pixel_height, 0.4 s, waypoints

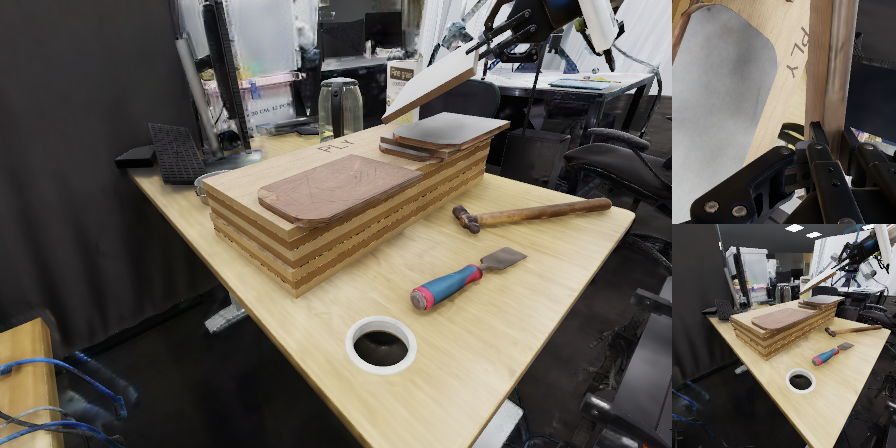R 253 41 670, -75 54 38, -55 -83 8, 15. Camera 357, -2 50 86, 100 4 0

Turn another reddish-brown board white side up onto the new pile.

R502091252516533550485
